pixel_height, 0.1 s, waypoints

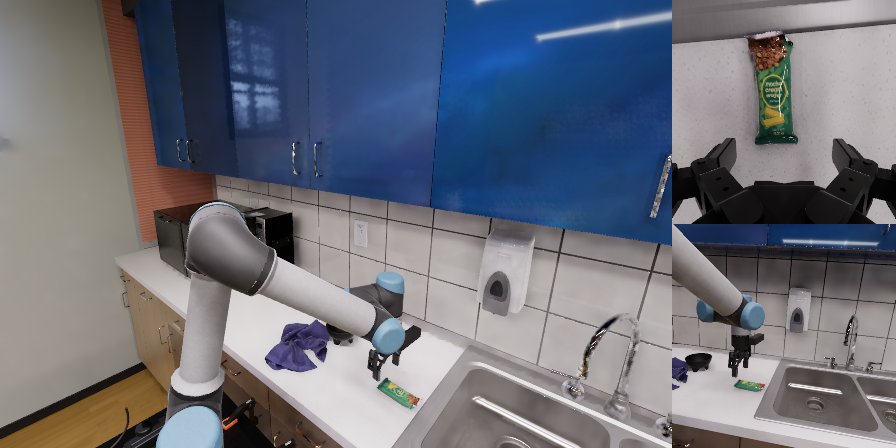R 149 672 798, 0 100 0, -72 0 -70, 85. Camera 751, 0 27 96, 100 0 0

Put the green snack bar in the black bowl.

R388371074500500500479
